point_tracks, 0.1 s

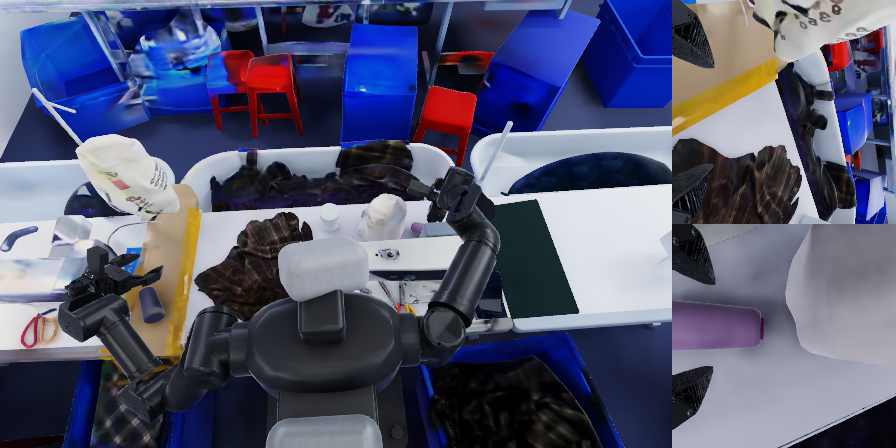R 341 21 1470, -13 54 83, 37 -75 54, 81. L -585 115 1234, 38 -34 86, 90 35 -26, 92. Camera 1308, -2 -51 -86
0: (436.3, 211.7, 1.370)
1: (422.1, 239.7, 1.443)
2: (428.5, 219.6, 1.498)
10: (121.0, 277.2, 1.131)
11: (167.1, 266.5, 1.220)
12: (139.8, 253.5, 1.249)

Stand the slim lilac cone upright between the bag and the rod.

0: (436.0, 212.2, 1.373)
1: (421.7, 240.1, 1.445)
2: (428.1, 220.0, 1.500)
